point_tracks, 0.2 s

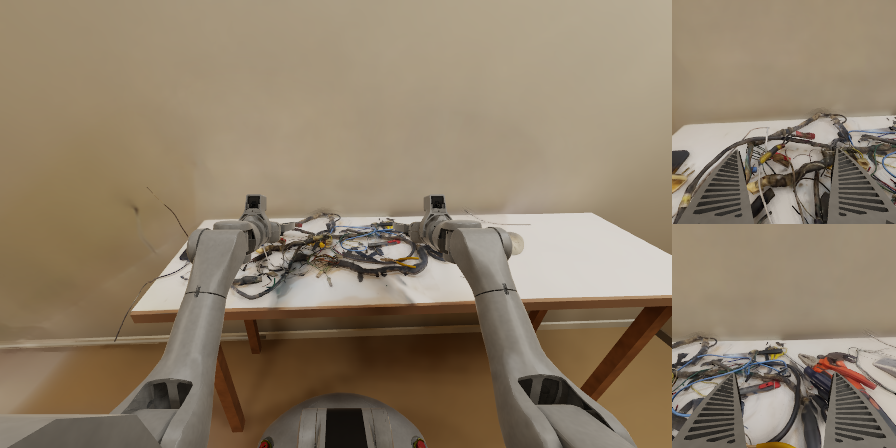R 253 5 876, 0 -8 100, 100 -1 0, 119. L -201 3 871, 1 -9 100, 100 1 -1, 119. Base. Camera 575, 0 -87 -50
0: (426.6, 229.2, 0.756)
1: (392.8, 225.7, 0.876)
2: (435.8, 225.4, 0.876)
10: (263.0, 229.0, 0.752)
11: (295.0, 225.1, 0.870)
12: (252.0, 224.8, 0.872)
base: (0.000, 0.000, 0.000)

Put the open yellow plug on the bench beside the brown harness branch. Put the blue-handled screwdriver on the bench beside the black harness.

0: (426.6, 229.3, 0.756)
1: (392.8, 225.7, 0.876)
2: (435.8, 225.4, 0.876)
10: (263.0, 229.1, 0.752)
11: (295.0, 225.1, 0.870)
12: (252.0, 224.9, 0.872)
base: (0.010, 0.000, -0.003)
